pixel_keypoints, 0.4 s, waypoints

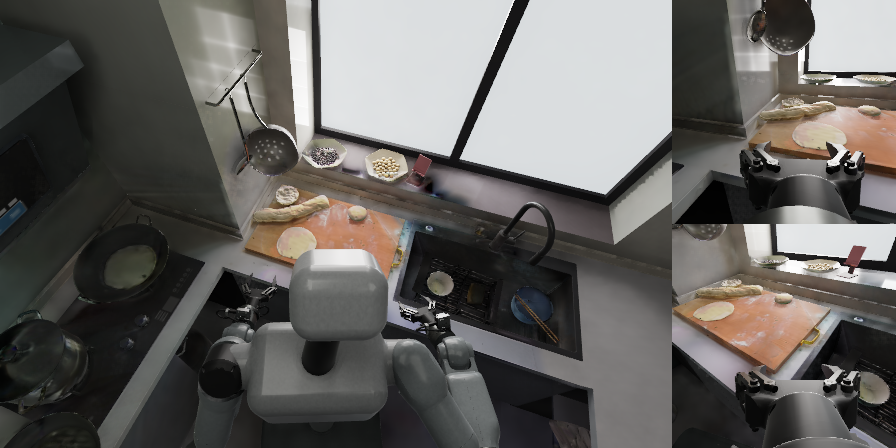R 275 278 1289, -25 -32 91, 96 -21 19, 89. L -277 198 1340, 10 -61 78, 99 10 -5, 89. Camera 1377, 2 -56 -83

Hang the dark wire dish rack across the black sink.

R597630517567617515593602518
